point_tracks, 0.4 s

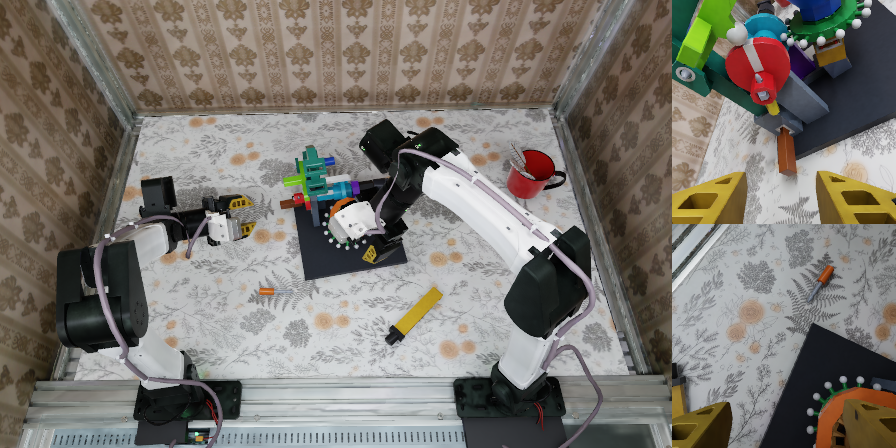R 39 31 854, -47 60 65, -58 -76 29, 55. L -180 -20 984, 88 -18 44, 10 98 18, 33. Camera 965, -2 -50 -87
0: (394.3, 199.0, 0.777)
1: (370.3, 257.7, 0.843)
2: (345.6, 225.4, 0.865)
10: (190.7, 224.3, 0.930)
11: (251.0, 226.6, 0.988)
12: (247.6, 201.6, 0.979)

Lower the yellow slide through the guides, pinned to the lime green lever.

0: (387.2, 239.4, 0.795)
1: (378.9, 290.3, 0.875)
2: (352.8, 260.0, 0.900)
10: (188.5, 243.7, 0.923)
11: (247.6, 253.6, 0.985)
12: (245.9, 228.2, 0.989)
